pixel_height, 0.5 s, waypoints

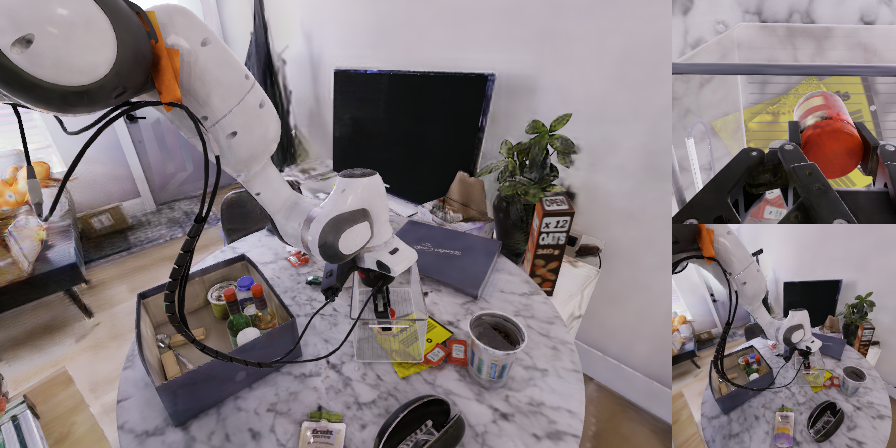R 74 537 535, 14 99 -2, 9 1 100, 42. Camera 601, -3 48 88, 100 7 0

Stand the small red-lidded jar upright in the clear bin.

R389323044501501500460
